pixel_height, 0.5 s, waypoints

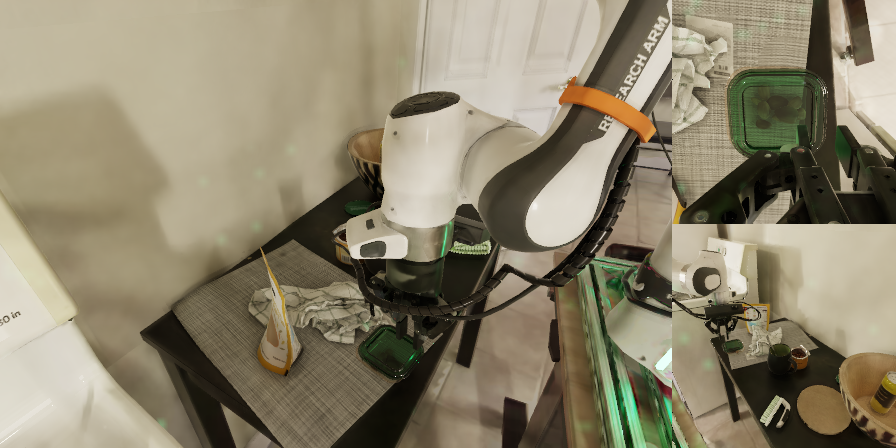R 92 443 377, 2 100 -2, 73 -3 -68, 26. Camera 542, -2 54 84, 100 4 0

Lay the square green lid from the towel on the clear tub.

R409356054497498502499
